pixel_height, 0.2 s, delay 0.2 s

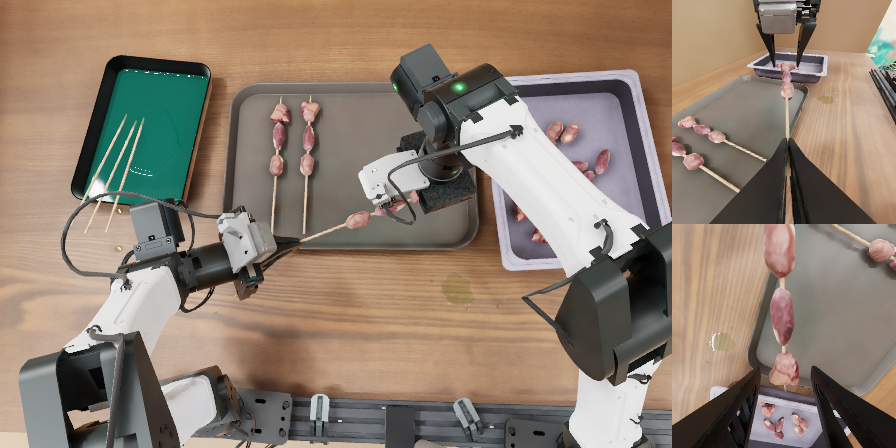R 95 759 289, -9 100 -2, -34 -1 94, 52. L -95 778 215, 88 33 34, 36 0 -93, 3. Camera 880, -4 95 30, 100 4 0

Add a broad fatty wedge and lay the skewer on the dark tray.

R460170143498555499500 L292245102497498499497
